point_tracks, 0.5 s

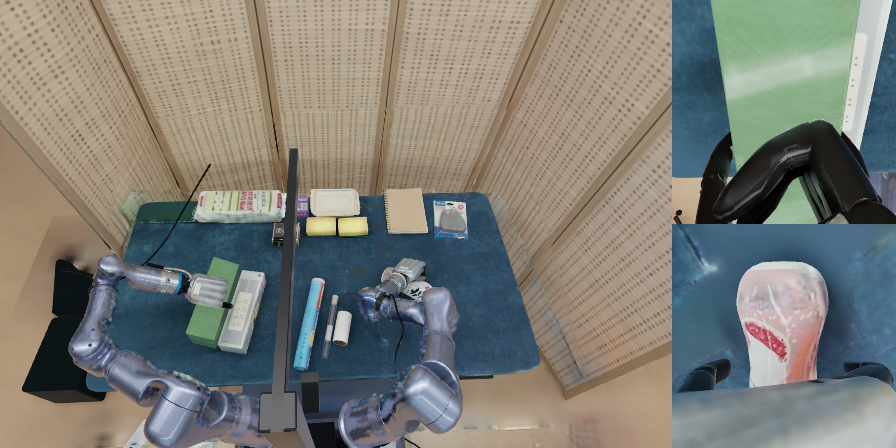R 240 200 1361, 0 57 82, 47 -73 51, 97, tips -12 76 137, -18 158 142, -26 78 89, -36 77 70, -51 83 61. L -362 227 1188, -19 62 77, 97 23 6, 78, tips 26 77 130, 41 143 141, 37 73 85, 46 78 65, 62 74 56. Camera 1272, 0 -57 -82
0: (412.6, 266.1, 1.263)
1: (400.5, 297.5, 1.331)
2: (413.5, 269.8, 1.390)
3: (-0.012, 0.076, 0.137)
4: (-0.018, 0.158, 0.142)
5: (-0.026, 0.078, 0.089)
6: (-0.036, 0.077, 0.070)
7: (-0.051, 0.083, 0.061)
10: (211.2, 280.2, 1.096)
11: (229.7, 304.5, 1.191)
12: (196.7, 297.3, 1.186)
13: (0.026, 0.077, 0.130)
14: (0.041, 0.143, 0.141)
15: (0.037, 0.073, 0.085)
16: (0.046, 0.078, 0.065)
17: (0.062, 0.074, 0.056)

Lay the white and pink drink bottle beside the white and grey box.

0: (412.6, 267.0, 1.267)
1: (405.1, 288.0, 1.357)
2: (408.8, 280.1, 1.374)
3: (-0.010, 0.093, 0.123)
4: (-0.021, 0.136, 0.144)
10: (211.2, 280.2, 1.096)
11: (221.9, 302.8, 1.190)
12: (204.5, 299.0, 1.187)
